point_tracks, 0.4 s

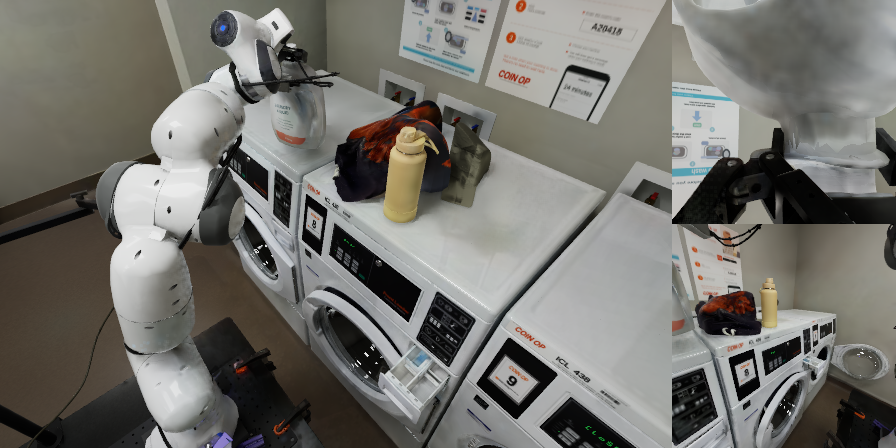R -127 -485 1022, 30 -26 92, -94 -22 25, 59. Camera 663, 0 -73 -69
0: (273.3, 49.5, 0.912)
1: (304.9, 59.3, 1.012)
2: (280.3, 56.5, 1.032)

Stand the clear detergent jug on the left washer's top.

0: (274.9, 65.1, 0.942)
1: (299.7, 71.5, 1.046)
2: (288.1, 69.9, 1.056)
